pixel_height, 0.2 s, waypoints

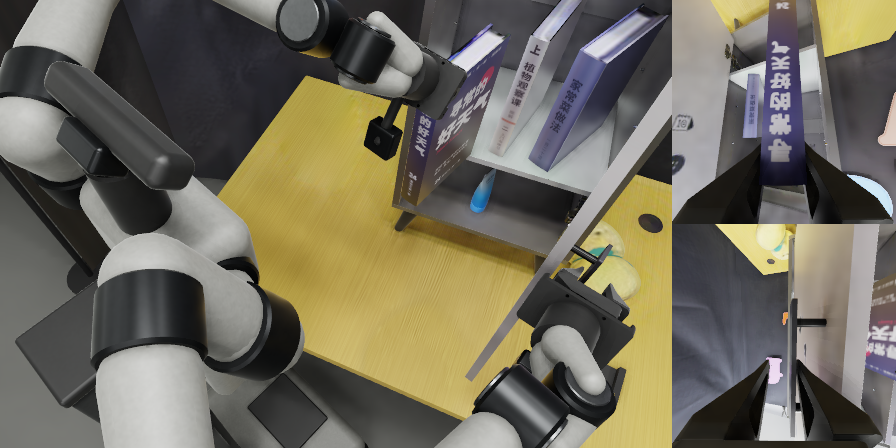R 307 541 280, 60 35 72, -77 0 64, 32. L 150 478 551, 52 65 56, -72 -1 69, 35. Camera 1064, 0 83 56, 100 -1 0

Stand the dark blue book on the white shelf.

R592284523500500500499 L461071597500490501465
